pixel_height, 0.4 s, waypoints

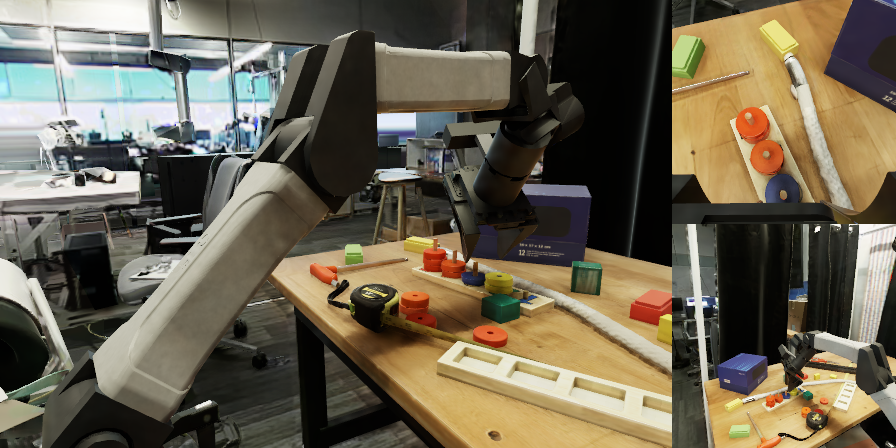R 208 174 606, -6 73 68, 99 -5 14, 50. Camera 234, 0 20 98, 100 2 0

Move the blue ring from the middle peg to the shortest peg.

R480256054501497502499
